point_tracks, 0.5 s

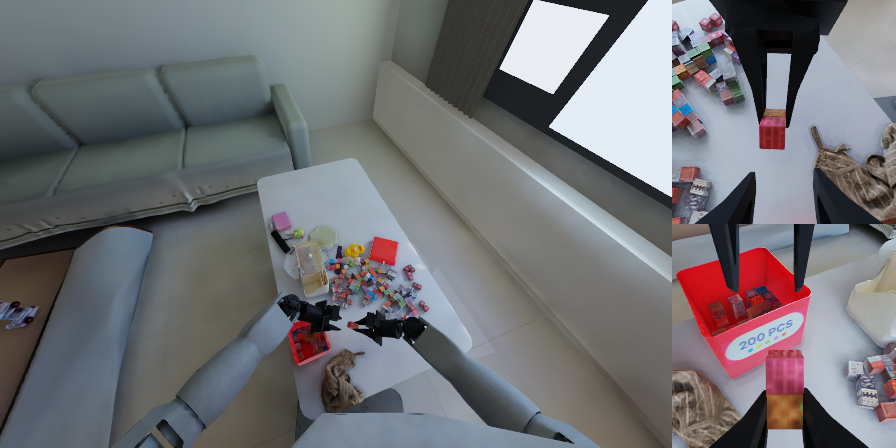R 77 383 837, -87 16 47, 17 -78 60, 20. L 8 357 804, 77 47 44, -13 79 -60, 35. Base. Camera 1059, -1 -61 -80
0: (388.2, 328.4, 0.781)
1: (356.1, 332.3, 0.825)
2: (357.3, 321.1, 0.849)
10: (310.8, 313.7, 0.751)
11: (337.2, 331.8, 0.787)
12: (339.1, 315.7, 0.821)
base: (0.000, 0.000, 0.000)

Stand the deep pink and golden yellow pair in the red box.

0: (388.3, 328.5, 0.781)
1: (356.3, 331.2, 0.826)
2: (357.0, 323.2, 0.843)
10: (313.2, 314.7, 0.755)
11: (339.3, 332.7, 0.791)
12: (341.2, 316.4, 0.824)
